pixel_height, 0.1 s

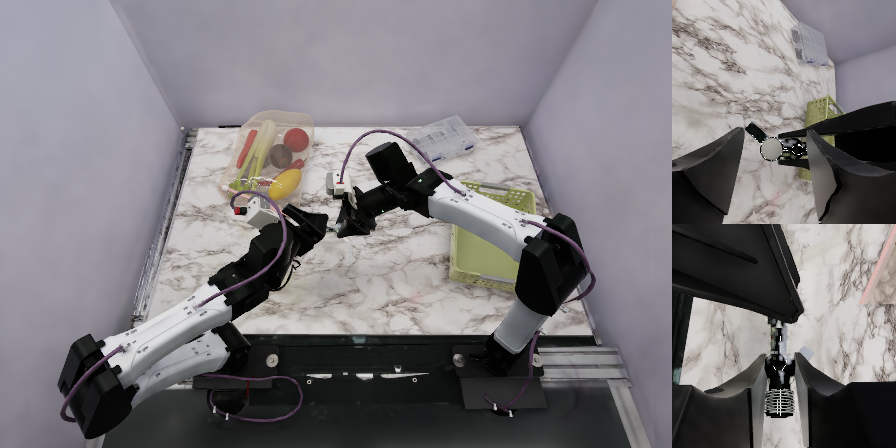R 6 726 431, -84 54 -9, -10 1 100, 24. L -56 703 428, 26 27 93, 63 -78 5, 56. Camera 918, 0 86 52, 100 1 0

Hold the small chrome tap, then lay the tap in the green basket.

R336225196536495509476 L312227215478519493499
